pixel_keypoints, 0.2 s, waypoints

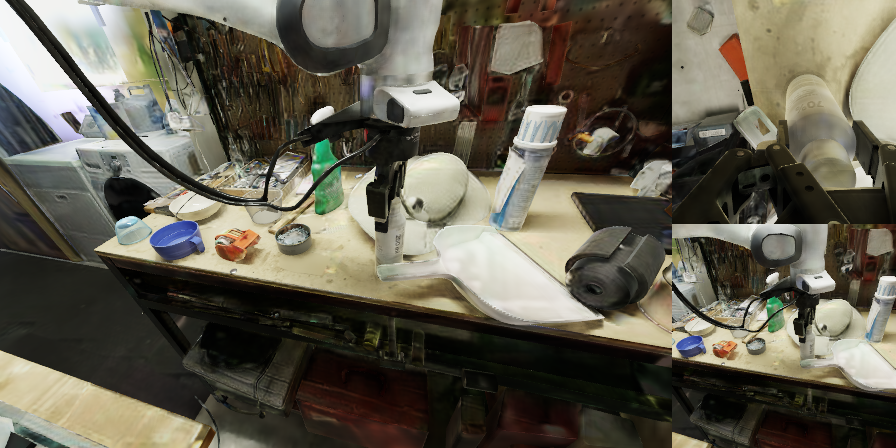R 86 -9 435, 6 82 57, 44 -53 73, 50. Camera 378, -8 -82 -56

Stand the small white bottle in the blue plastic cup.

R554396514550504543554490477
